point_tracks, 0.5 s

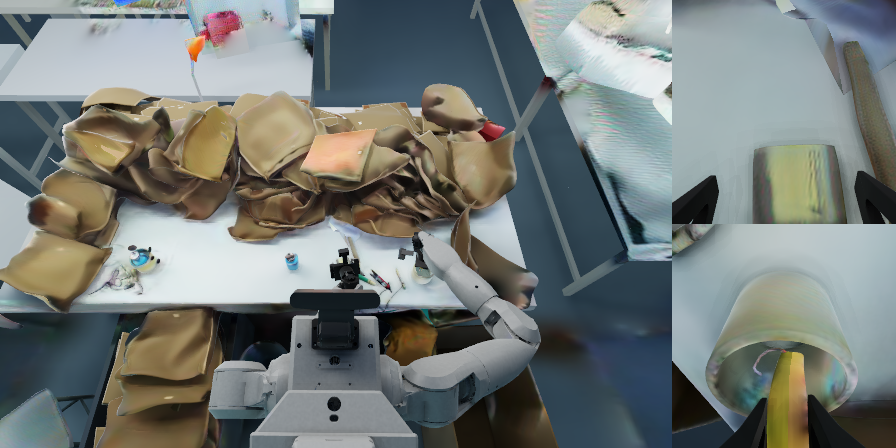R 375 172 1513, 24 52 82, 22 -85 47, 24. L 28 171 1591, -16 -32 93, 98 -17 10, 80. Camera 1497, 0 -50 -86
0: (424.2, 252.0, 1.415)
1: (424.9, 269.7, 1.503)
2: (425.9, 260.3, 1.523)
10: (347.5, 275.2, 1.479)
11: (353.5, 260.8, 1.596)
12: (331.3, 264.9, 1.586)

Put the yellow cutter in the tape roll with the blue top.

0: (422.0, 255.9, 1.443)
1: (422.9, 272.8, 1.532)
2: (423.8, 264.2, 1.551)
10: (347.6, 276.2, 1.504)
11: (353.7, 262.0, 1.621)
12: (331.8, 266.1, 1.611)
